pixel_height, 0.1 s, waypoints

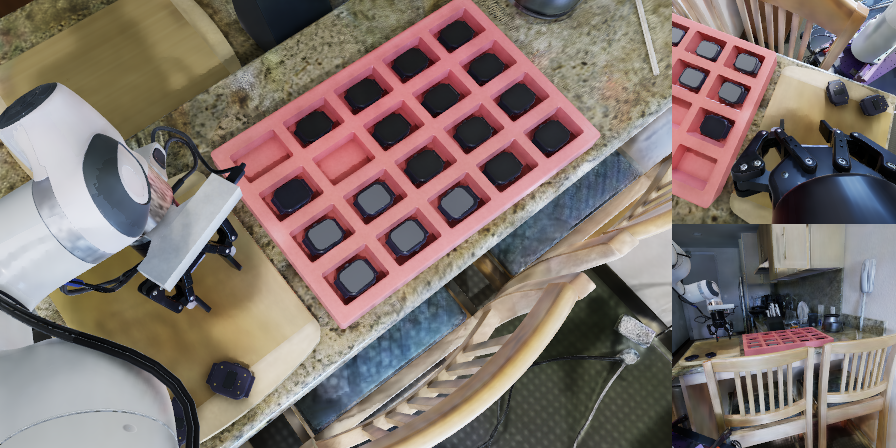R -156 779 205, 39 88 -28, -54 -3 -84, 65. Camera 848, 0 94 35, 100 0 0

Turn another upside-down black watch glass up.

R200324075491489479499
